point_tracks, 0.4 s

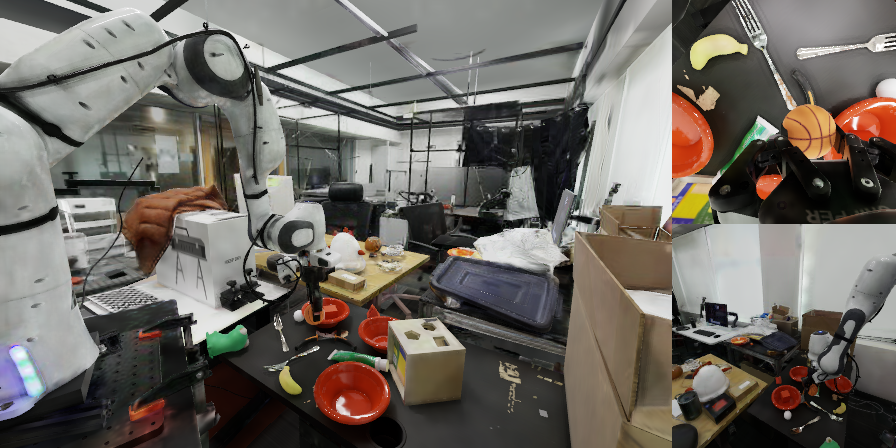R -67 276 831, 2 98 20, -25 -19 95, 53. Camera 548, 0 -98 -20
0: (313.1, 277.0, 0.807)
1: (316.6, 319.8, 0.797)
2: (312.4, 307.9, 0.866)

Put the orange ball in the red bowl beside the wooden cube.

0: (340.2, 276.6, 0.815)
1: (341.3, 315.7, 0.822)
2: (339.0, 310.4, 0.853)
